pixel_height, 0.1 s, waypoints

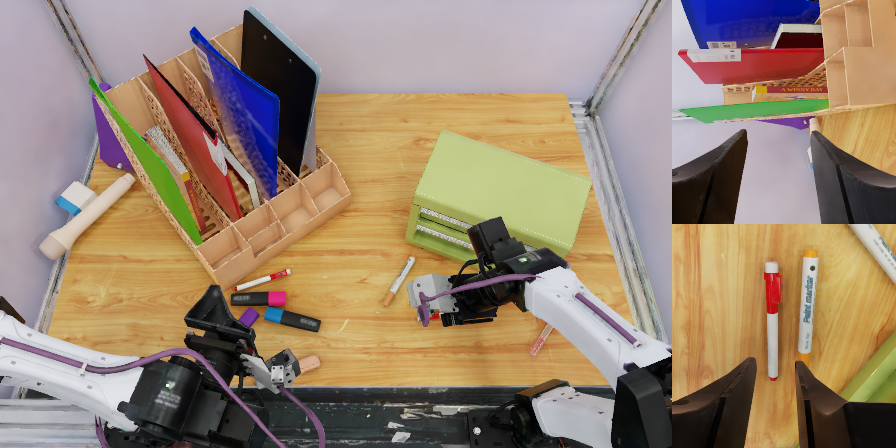R 210 911 367, -44 89 12, -16 -21 97, 31. L -177 759 314, 28 19 94, 7 97 -22, 46. Camera 972, -1 86 51, 100 1 0

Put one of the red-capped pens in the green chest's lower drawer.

R453308049492500498501 L222302213500501500499
